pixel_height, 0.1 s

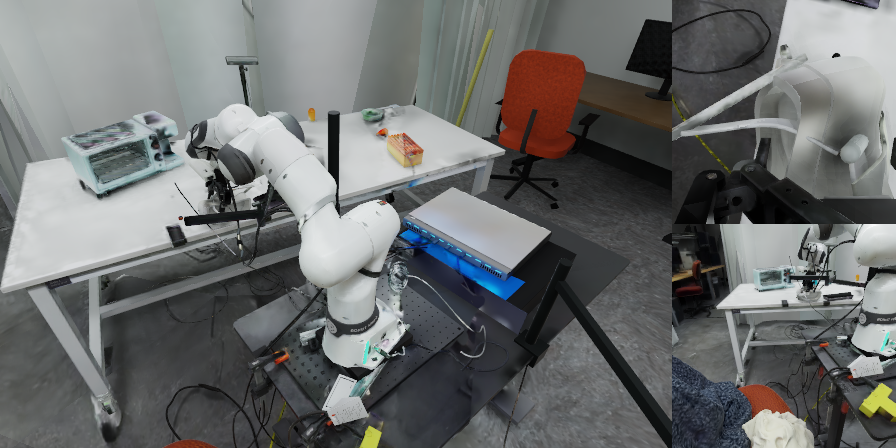R -452 802 1239, -28 95 -12, -64 -9 77, 87. Camera 890, 0 58 81, 100 0 0

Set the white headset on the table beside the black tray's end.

R217200114500500500501
